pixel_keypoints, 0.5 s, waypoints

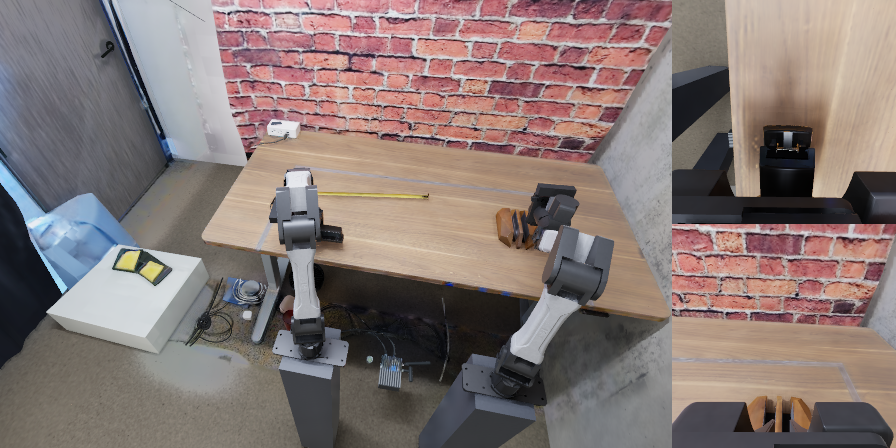R 625 -45 1143, 22 -56 80, 98 11 -19, 15. L -50 34 1187, 5 64 76, 14 -76 63, 34. Camera 946, 0 -68 -73

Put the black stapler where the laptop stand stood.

R707503482687466483712470475 L461475501467506494466513512
